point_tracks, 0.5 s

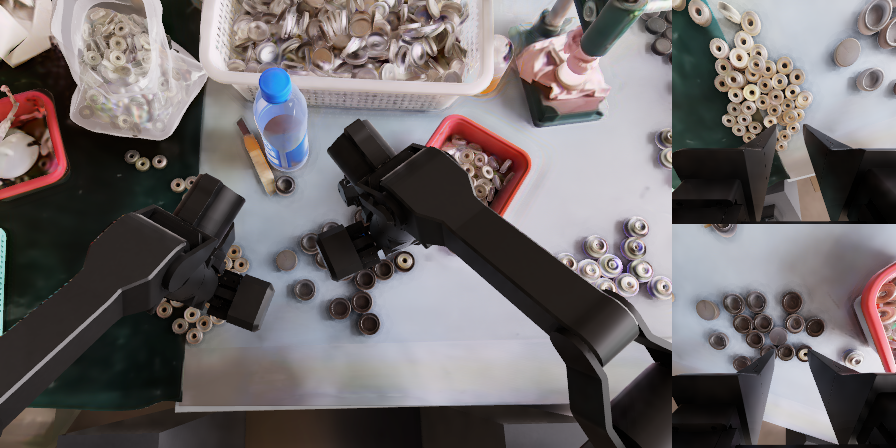R 67 25 689, -5 24 97, 91 -39 14, 37. L -173 93 679, -1 27 96, 94 33 -9, 30. Camera 741, 0 -28 -96
0: (398.5, 221.6, 0.573)
1: (365.3, 250.6, 0.685)
2: (402.3, 234.2, 0.693)
10: (184.8, 277.7, 0.564)
11: (226.7, 298.0, 0.677)
12: (193.5, 285.7, 0.682)

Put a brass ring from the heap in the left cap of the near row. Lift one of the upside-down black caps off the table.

0: (374.7, 223.3, 0.594)
1: (350.3, 256.8, 0.704)
2: (385.7, 239.7, 0.712)
10: (188.2, 277.7, 0.567)
11: (229.0, 299.2, 0.680)
12: (195.6, 286.6, 0.685)
